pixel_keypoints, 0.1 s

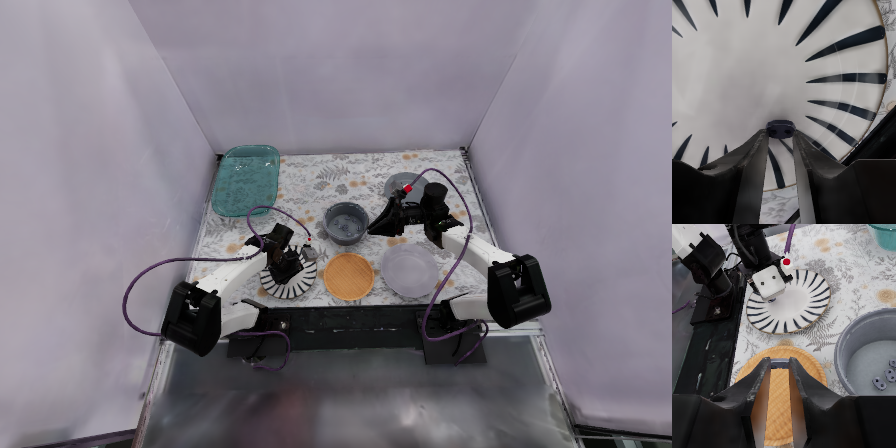R 105 12 830, -99 9 6, -2 -68 74, 15. L -172 187 948, 26 44 86, 45 73 -51, 20. Camera 941, -2 -51 -86

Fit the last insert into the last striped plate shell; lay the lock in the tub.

R571493484530503489530496476 L434556481459573479457565470
